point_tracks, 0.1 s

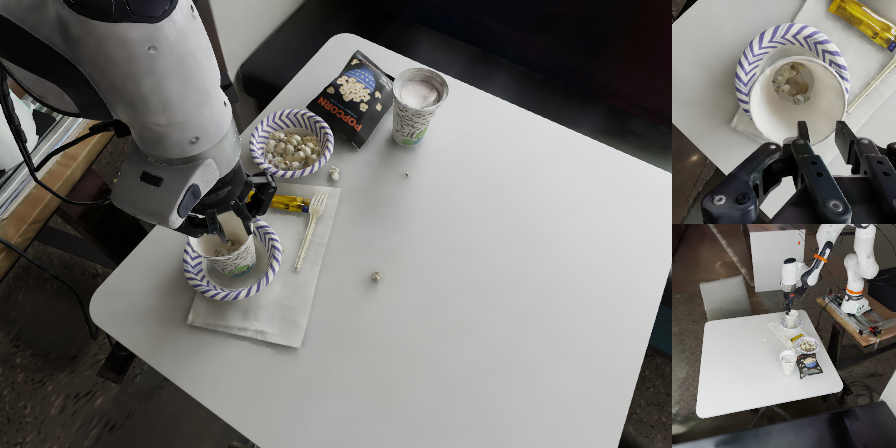R -135 8 572, 1 47 88, 93 -33 17, 30. Camera 653, 1 -46 -89
0: (210.3, 179.3, 0.466)
1: (215.9, 236.1, 0.568)
2: (252.2, 223.5, 0.576)

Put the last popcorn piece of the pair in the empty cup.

0: (250.2, 175.9, 0.451)
1: (247.5, 235.1, 0.553)
2: (283.3, 220.1, 0.563)
